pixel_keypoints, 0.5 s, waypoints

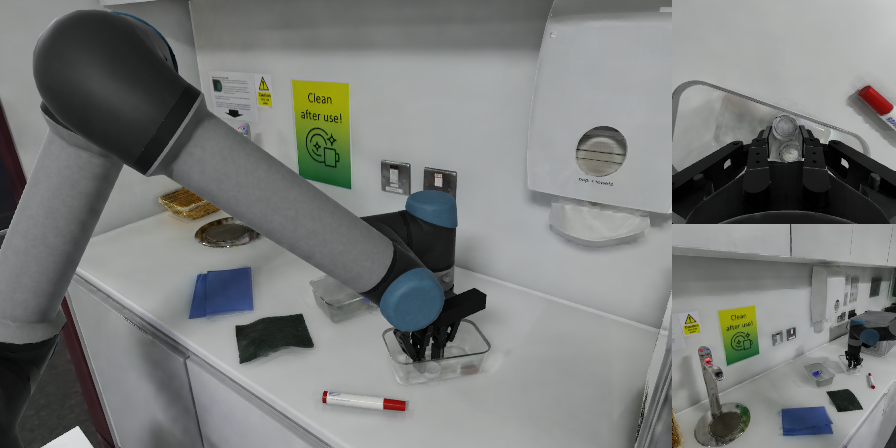R 162 237 789, 6 92 39, -87 24 -43, 29. Camera 573, -3 -91 -41

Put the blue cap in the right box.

R592560472604642480577662467
